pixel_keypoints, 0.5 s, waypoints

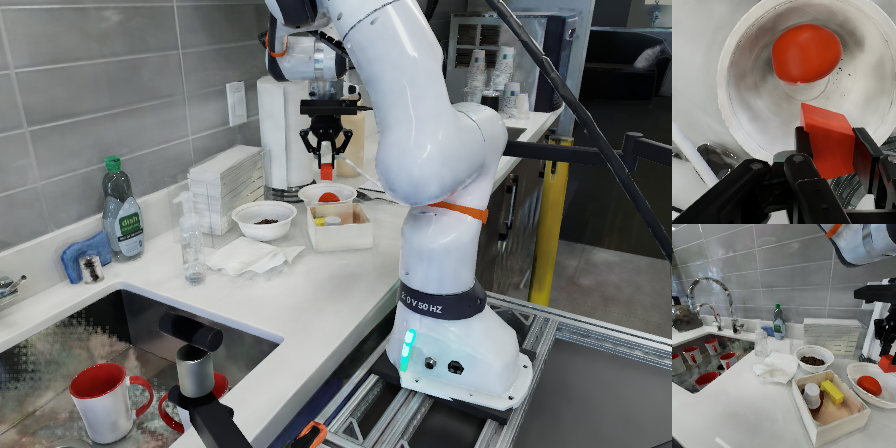R -24 -155 1374, 0 92 39, -100 0 1, 30. Camera 526, 0 -92 -39

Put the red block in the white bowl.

R487351506491420506484420505
